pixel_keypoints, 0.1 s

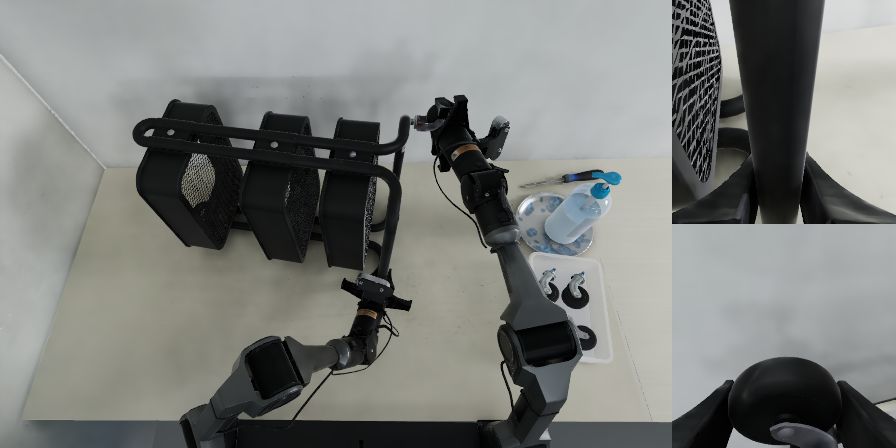R 213 -221 843, -18 -72 67, 1 68 74, 59. L 115 119 1002, 32 -63 71, 94 30 -16, 22. Camera 1034, -4 -45 -89

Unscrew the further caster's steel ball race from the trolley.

R627377480605315511599365491 L534630500551575502543571498
